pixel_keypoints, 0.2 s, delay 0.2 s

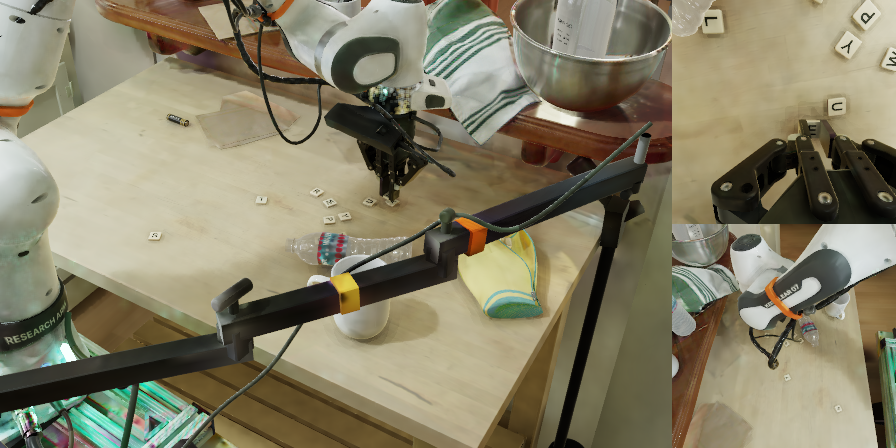R 92 -57 1375, 0 80 60, -74 -40 54, 17. Camera 811, 0 -80 -60

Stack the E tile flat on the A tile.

R559365506561458509551452502
